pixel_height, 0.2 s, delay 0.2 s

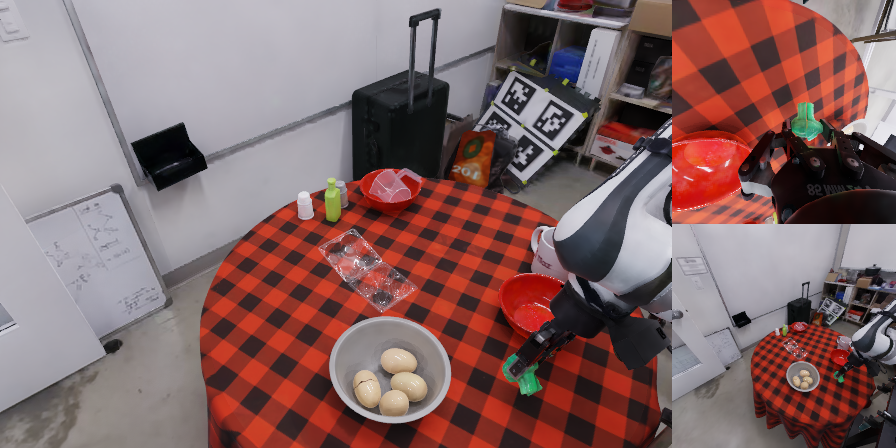R 274 641 410, -44 89 -10, -74 -42 -53, 53. Camera 721, -3 63 78, 100 4 0

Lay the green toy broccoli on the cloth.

R517376047503497499460
